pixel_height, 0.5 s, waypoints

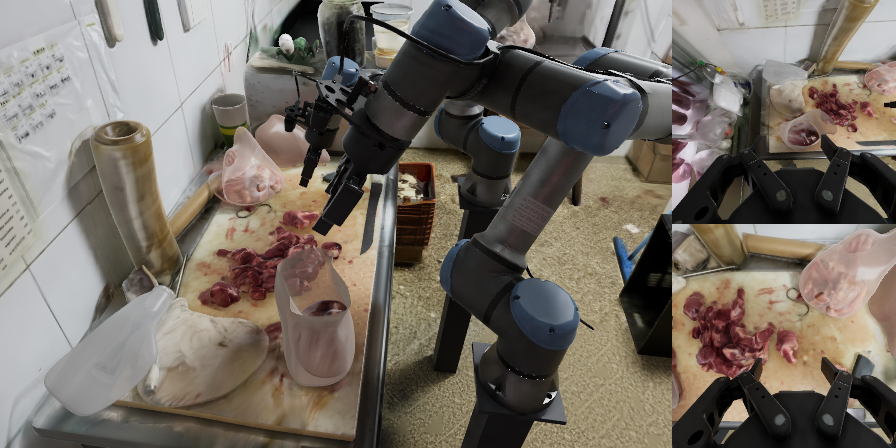R -80 681 1052, -31 95 5, 13 -1 99, 87. L -18 419 550, -48 87 7, 17 2 99, 88. Camera 861, 0 62 78, 100 0 0

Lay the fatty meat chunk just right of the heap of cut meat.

R311170201500500500501
